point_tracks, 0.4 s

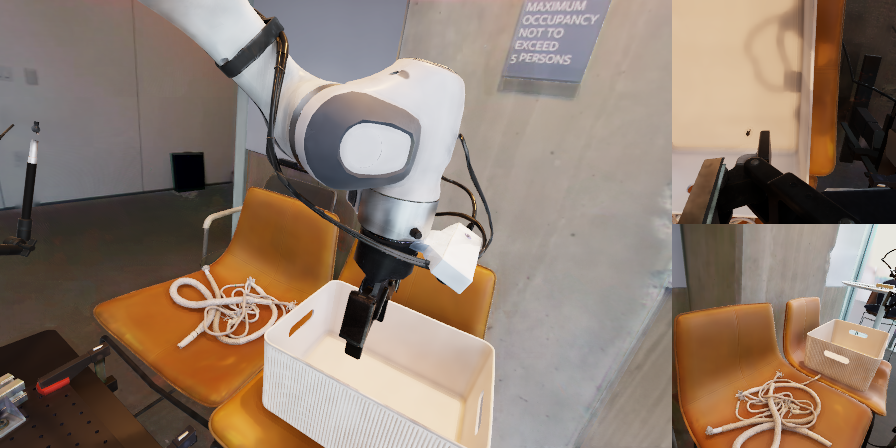R 42 158 462, -16 91 38, -44 28 -85, 85. Camera 562, 14 -93 -34
0: (383.6, 261.9, 0.417)
1: (378.0, 316.6, 0.507)
2: (350.5, 359.4, 0.418)

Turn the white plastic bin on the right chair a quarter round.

done
